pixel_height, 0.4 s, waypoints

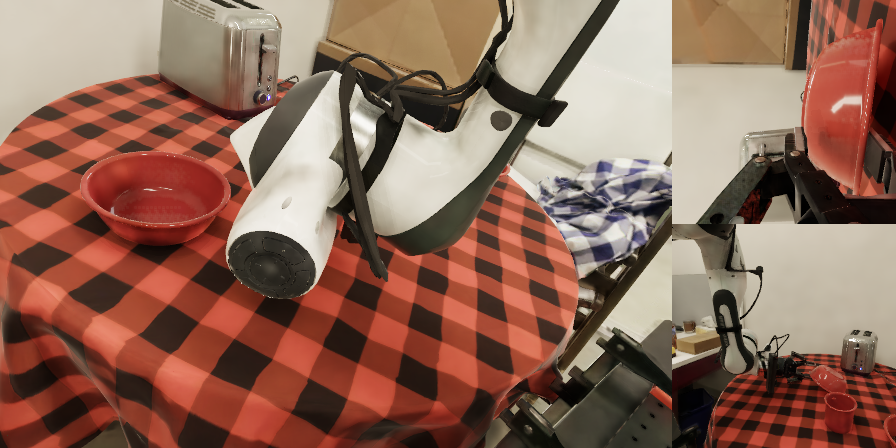R 36 256 584, 10 12 99, 0 99 -12, 44. Camera 349, 14 55 82, 97 -24 0

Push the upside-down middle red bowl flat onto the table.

R321150077477500504543
